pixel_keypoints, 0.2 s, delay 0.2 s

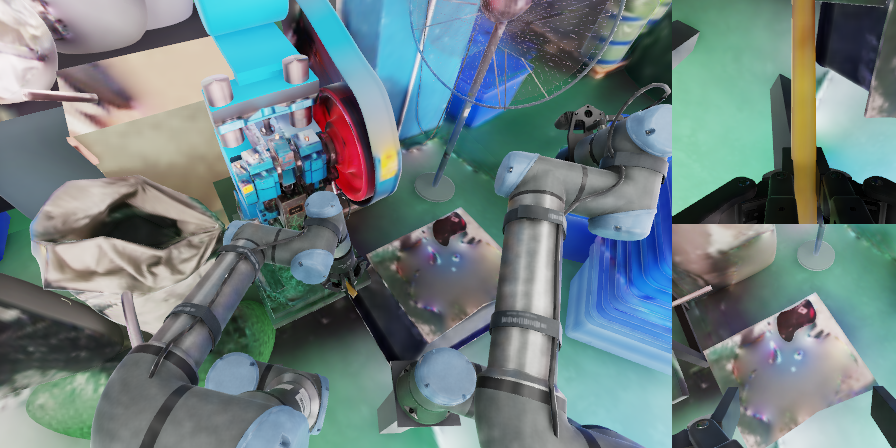R 462 -104 812, -1 9 100, 100 0 2, 87. L 35 176 960, 21 71 68, 84 -48 25, 15. Camera 1089, 1 -57 -82

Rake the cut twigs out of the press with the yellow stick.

L495530541508569536503575540
